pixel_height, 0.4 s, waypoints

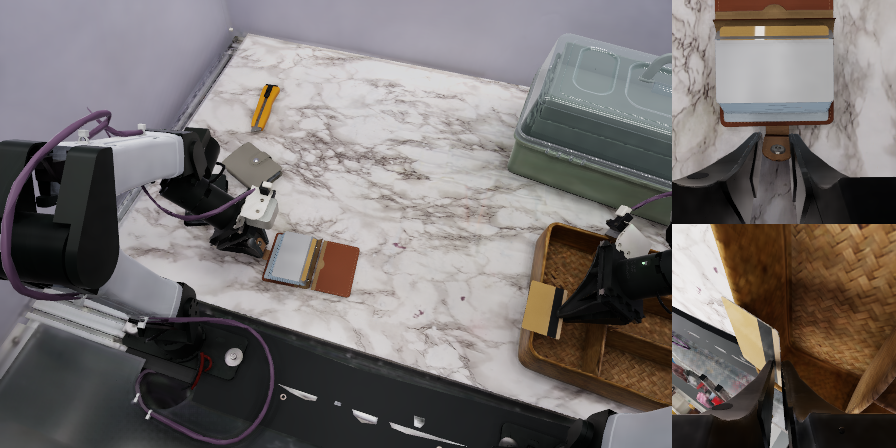R 349 637 233, -51 85 17, 78 53 -33, 5. L -139 675 368, 72 67 -18, -23 0 -97, 20. Camera 714, -1 85 52, 100 1 0

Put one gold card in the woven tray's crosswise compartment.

R582307077499499492495 L261245039500500500492
